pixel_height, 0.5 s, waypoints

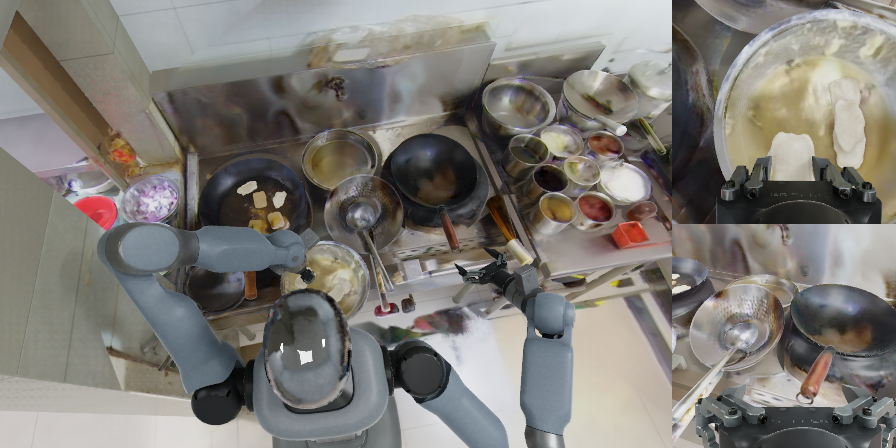R 374 1035 436, -35 58 74, 89 -4 46, 103. L -127 1141 415, 7 99 11, 71 3 -71, 45. Camera 1329, -2 88 47, 100 2 0

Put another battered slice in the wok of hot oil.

L274244229501491499495
